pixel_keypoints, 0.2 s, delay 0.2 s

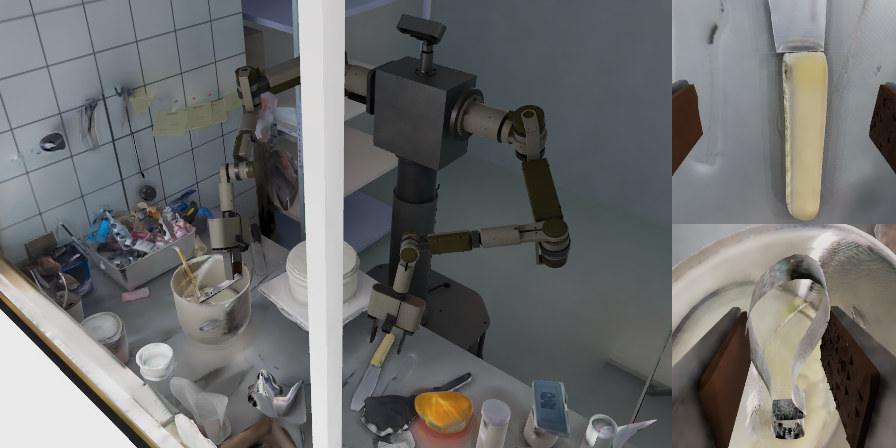R -295 147 1808, 8 100 2, -47 6 -88, 31. L 144 340 1778, -17 88 45, -89 -33 31, 77. Camera 1366, 0 -83 -56

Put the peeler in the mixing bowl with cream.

R393518505400578496395579511 L559626500536669499565686501
